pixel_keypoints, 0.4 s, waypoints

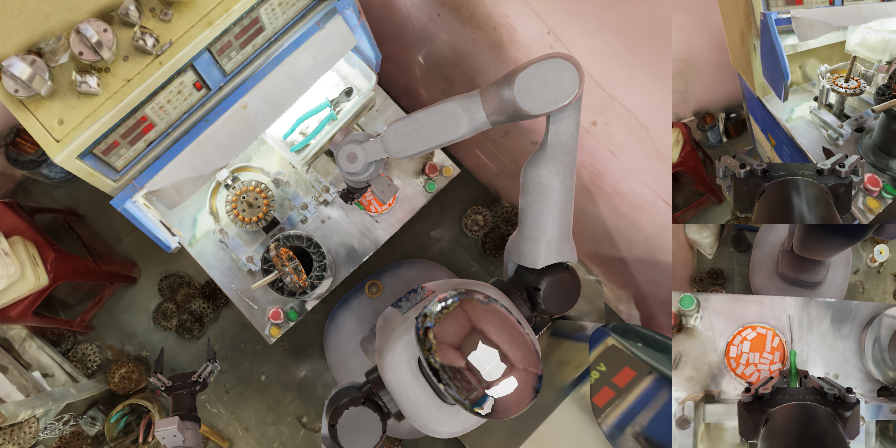R 46 -59 1308, -1 25 97, -71 68 -19, 13. L -325 257 1155, -16 -71 68, 98 -20 2, 101. Camera 1344, -1 -13 -99

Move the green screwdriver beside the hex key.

R552394509552416508546423511
